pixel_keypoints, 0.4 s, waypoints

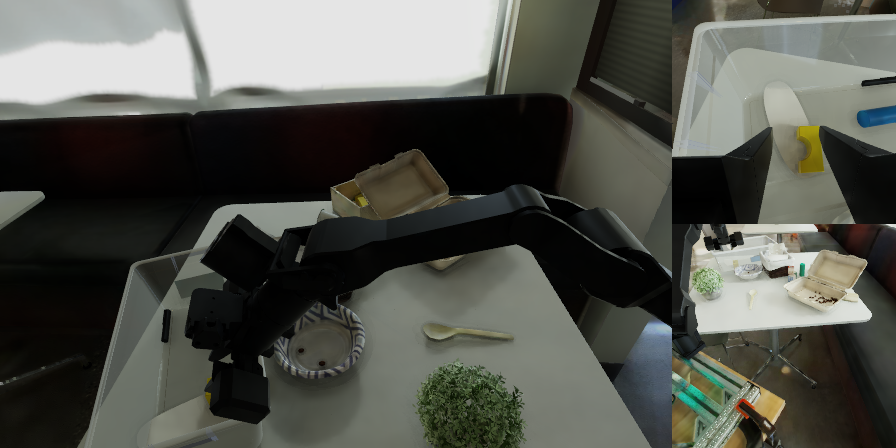R -157 191 489, -64 67 38, -16 -59 79, 40. Camera 523, -7 -83 -56

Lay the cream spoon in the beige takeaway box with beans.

R451586431400711453409634481
